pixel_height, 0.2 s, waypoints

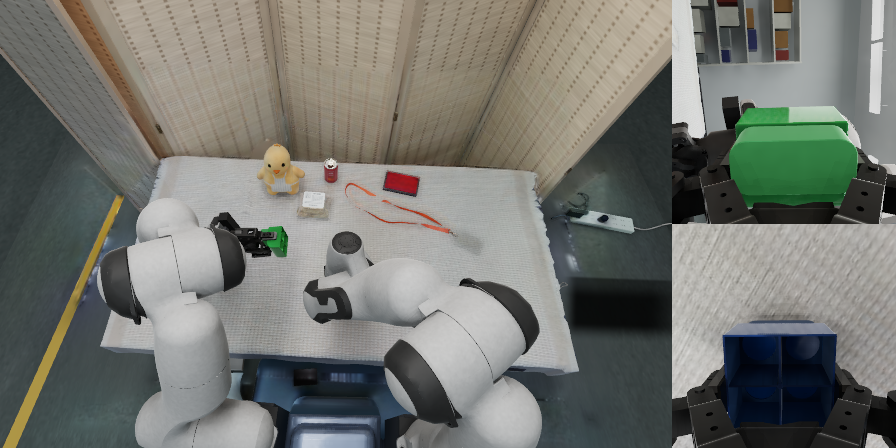R 11 1092 375, -6 100 -4, 50 -1 -87, 60. L -156 899 456, 98 -17 -2, -17 -98 0, 60. Camera 1147, 1 87 49, 100 -1 0

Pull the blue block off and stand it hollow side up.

R338290053505500493460 L276242248500499500460
